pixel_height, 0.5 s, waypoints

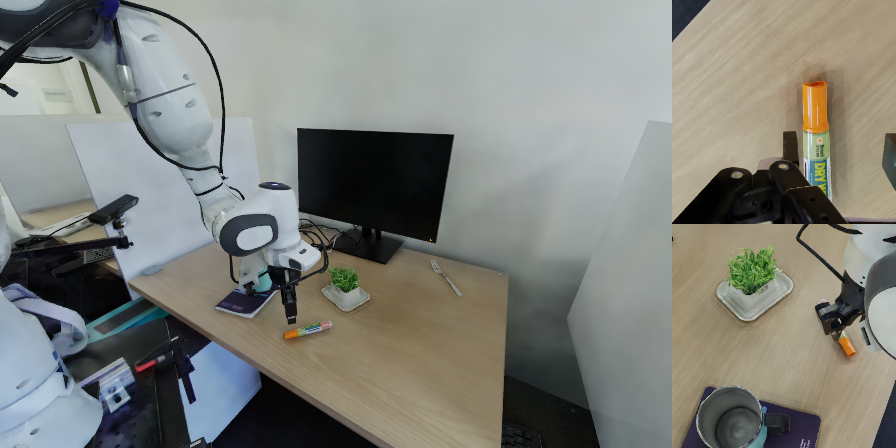R -125 494 560, 1 100 2, -26 -2 96, 47. Camera 571, 0 40 92, 100 1 0

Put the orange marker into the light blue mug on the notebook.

R290333014499495491501
